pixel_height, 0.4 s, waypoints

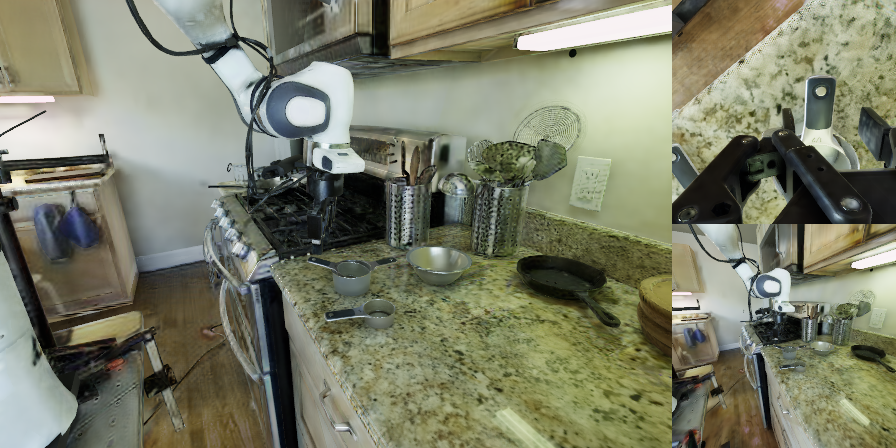R -43 276 658, -11 99 2, 23 0 97, 51. Camera 374, -1 33 94, 100 4 0

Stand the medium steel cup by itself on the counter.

R321263056499498500499
